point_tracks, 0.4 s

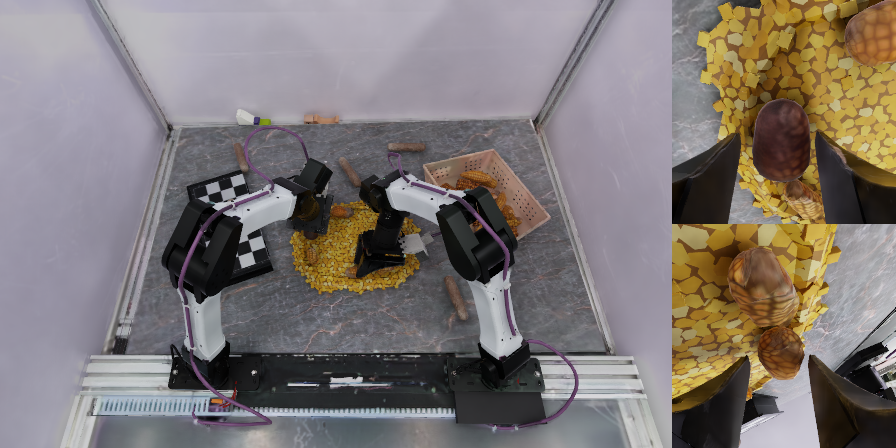R 63 107 997, -17 80 57, 7 59 -80, 43. L -63 12 1061, 12 13 98, 98 17 -14, 51. Camera 959, -4 -49 -87
0: (372.5, 228.7, 0.928)
1: (360.0, 259.2, 1.022)
2: (363.3, 276.8, 0.971)
10: (302.7, 222.6, 0.942)
11: (325.1, 231.0, 1.056)
12: (298.7, 226.3, 1.065)

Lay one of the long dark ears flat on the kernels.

0: (372.2, 227.8, 0.927)
1: (359.6, 258.1, 1.022)
2: (363.0, 275.9, 0.971)
10: (302.6, 221.6, 0.939)
11: (325.3, 230.6, 1.052)
12: (298.7, 225.7, 1.063)
